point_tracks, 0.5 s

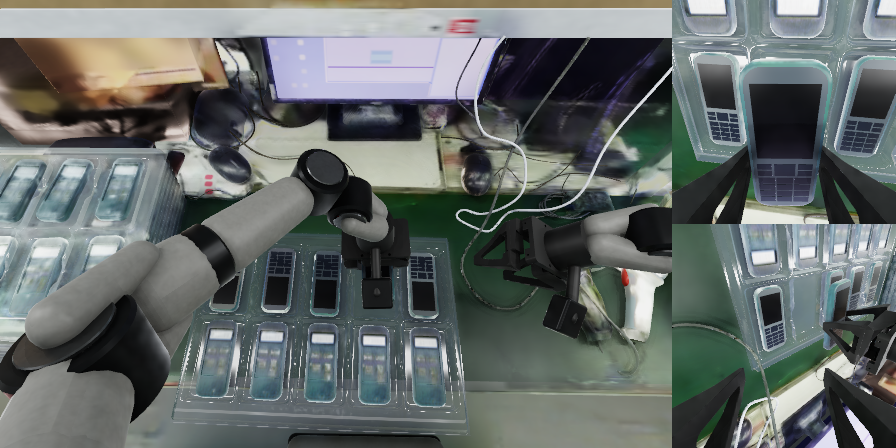R 238 63 571, -56 31 77, -82 -37 -44, 66. L 70 67 657, 12 51 85, -99 5 12, 53. Camera 700, -1 -48 -88
0: (580.7, 244.5, 0.479)
1: (514.0, 275.7, 0.590)
2: (477.1, 256.7, 0.552)
10: (374.3, 228.2, 0.555)
11: (355.8, 263.9, 0.661)
12: (398.5, 262.4, 0.653)

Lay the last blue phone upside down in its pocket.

0: (583.1, 245.5, 0.481)
1: (515.8, 276.7, 0.591)
2: (479.3, 257.2, 0.553)
10: (384.0, 236.3, 0.576)
11: (359.7, 266.5, 0.682)
12: (394.7, 268.0, 0.680)
